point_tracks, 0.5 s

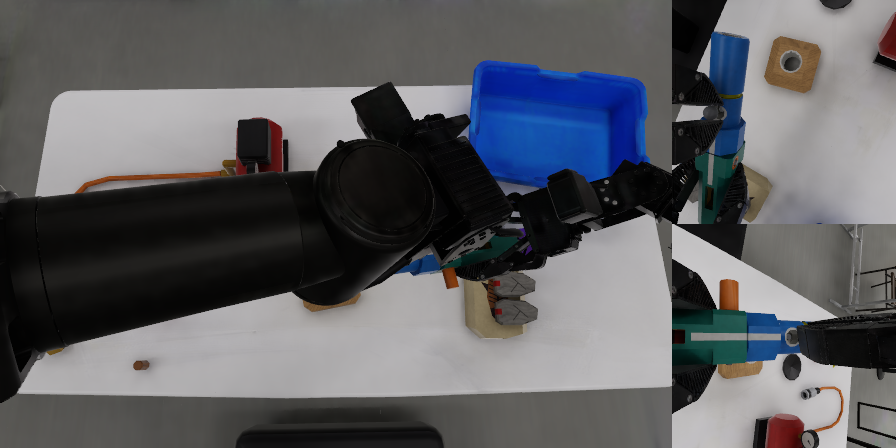R 167 41 658, -77 32 55, -20 -94 27, 46. L 94 35 583, 3 27 96, 90 -43 10, 13. Camera 849, -1 -27 -96
0: (538.3, 226.5, 0.593)
1: (459.2, 275.5, 0.650)
2: (446.9, 231.1, 0.667)
10: (425.6, 225.9, 0.468)
11: (422.2, 245.8, 0.584)
12: (399.1, 257.3, 0.581)

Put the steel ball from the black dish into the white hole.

0: (538.3, 226.7, 0.593)
1: (458.2, 271.9, 0.651)
2: (447.9, 234.8, 0.666)
10: (425.6, 227.2, 0.471)
11: (417.7, 249.3, 0.587)
12: (403.8, 256.1, 0.585)
